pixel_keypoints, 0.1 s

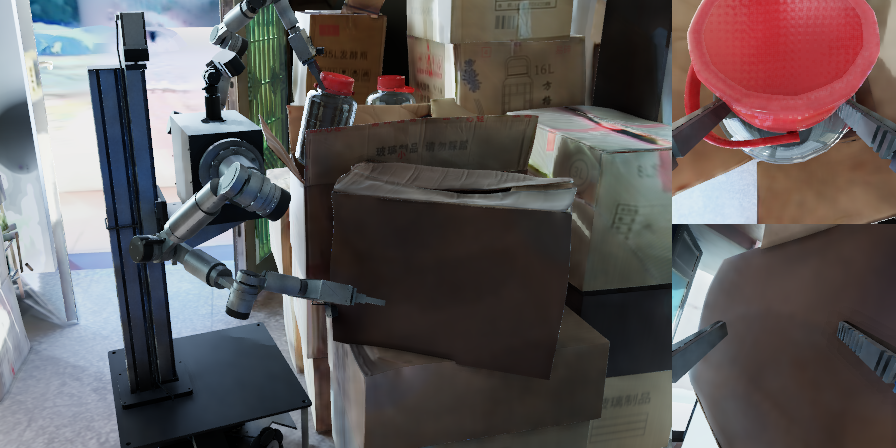R 77 182 1538, 86 22 46, -48 5 88, 92. L -40 -429 2001, 46 83 30, -3 35 -94, 86. Camera 1395, 0 -94 -34

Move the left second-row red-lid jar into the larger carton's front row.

R489602500 L464243499481298509483294491
